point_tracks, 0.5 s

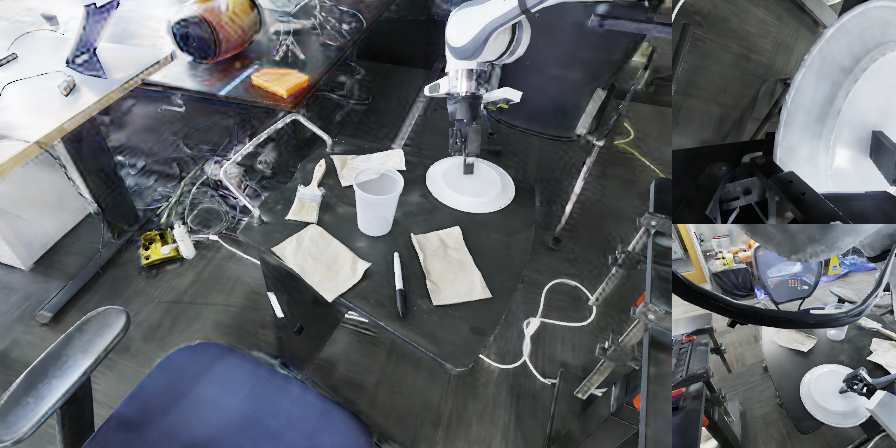R 291 -121 981, 3 98 19, 4 18 -98, 71. Camera 599, 0 -72 -70
0: (464.4, 117.4, 0.958)
1: (456.7, 170.1, 1.025)
2: (469.9, 172.6, 0.936)

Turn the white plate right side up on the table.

0: (464.6, 118.4, 0.957)
1: (459.8, 171.4, 1.005)
2: (466.8, 173.2, 0.957)
